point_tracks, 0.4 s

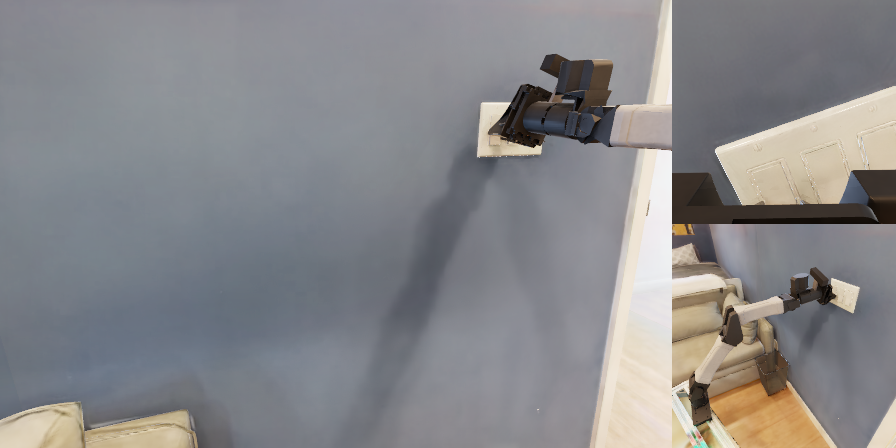R 349 -193 778, -18 -34 92, 93 25 28, 29. Camera 403, -3 -97 -24
0: (536.7, 142.1, 0.668)
1: (488.9, 130.8, 0.772)
2: (507.2, 138.2, 0.785)

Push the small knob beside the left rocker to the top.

0: (539.3, 140.5, 0.667)
1: (490.7, 131.5, 0.772)
2: (508.9, 133.8, 0.782)
